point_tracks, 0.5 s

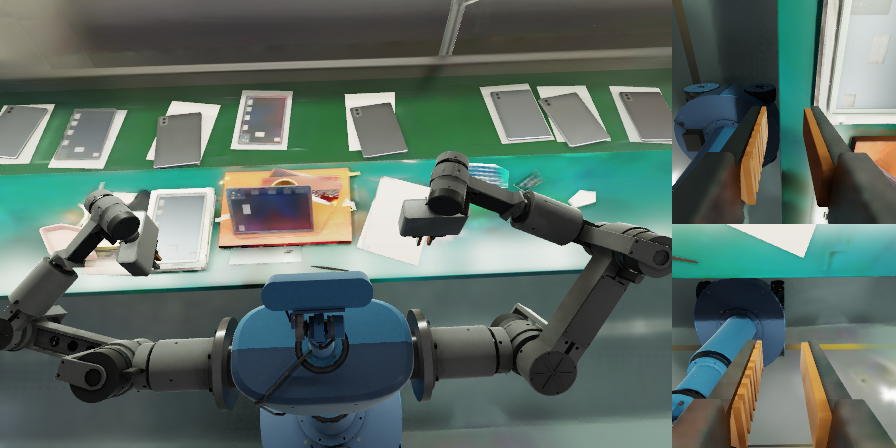R 211 40 983, 1 50 87, 100 -4 1, 18. L -478 102 1087, 1 50 87, -5 -87 50, 17. Camera 1159, -1 -50 -87
0: (433.6, 214.9, 0.879)
1: (415.9, 241.1, 0.983)
2: (431.7, 240.5, 0.983)
10: (136.9, 241.6, 0.983)
11: (157.7, 255.8, 1.097)
12: (155.3, 268.7, 1.078)

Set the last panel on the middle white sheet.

done
